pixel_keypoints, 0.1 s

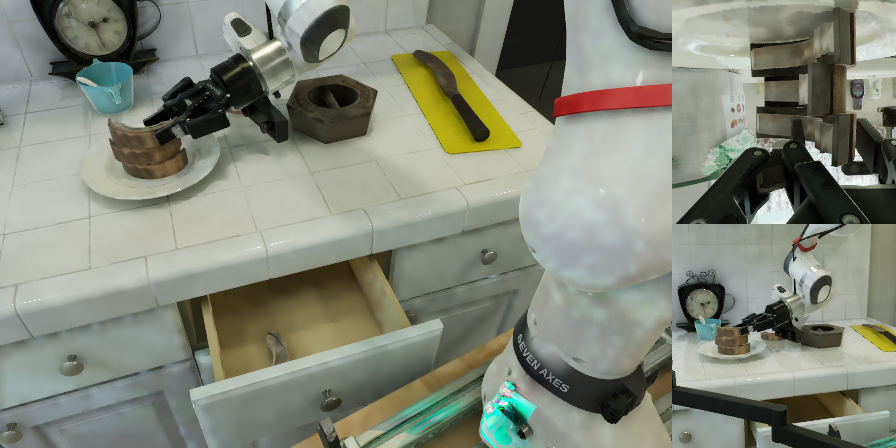R -264 -139 755, -80 56 -22, 56 55 -62, 42. Camera 714, 1 -73 -69

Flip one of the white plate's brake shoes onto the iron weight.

R392300499321357483326366515
